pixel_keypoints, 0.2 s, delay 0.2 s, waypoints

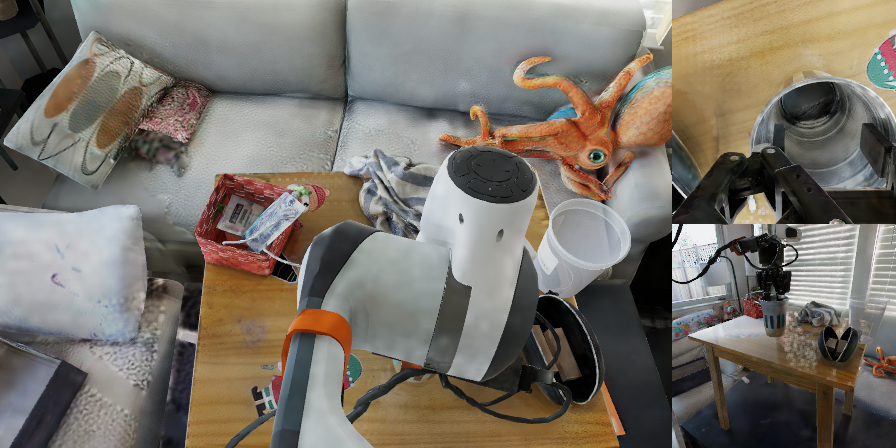R 116 146 703, -1 54 84, -96 -23 14, 59. Camera 800, 1 -54 -84

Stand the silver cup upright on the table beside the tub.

R602616519618685516556662517
